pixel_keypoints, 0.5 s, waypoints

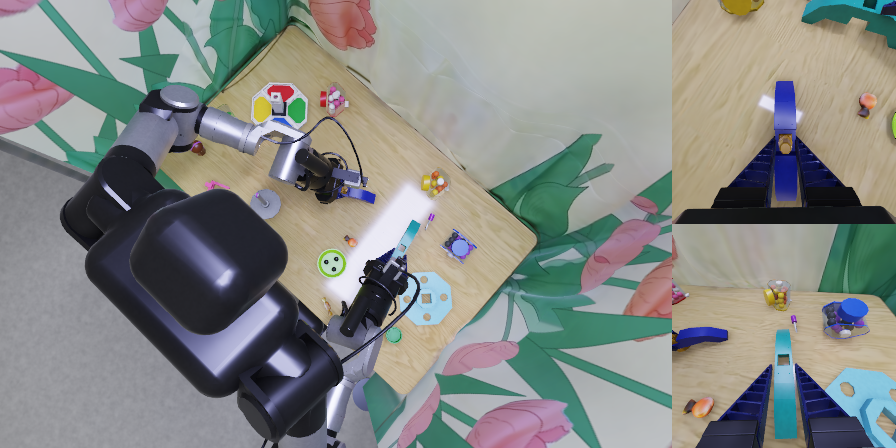R 173 82 1181, 46 -67 59, 85 53 -6, 34. L 21 -95 1230, 48 23 84, -22 97 -14, 28. Camera 1235, 0 -13 -99

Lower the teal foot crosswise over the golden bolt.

R545594500551534500574555500 L486431500504468499510432501
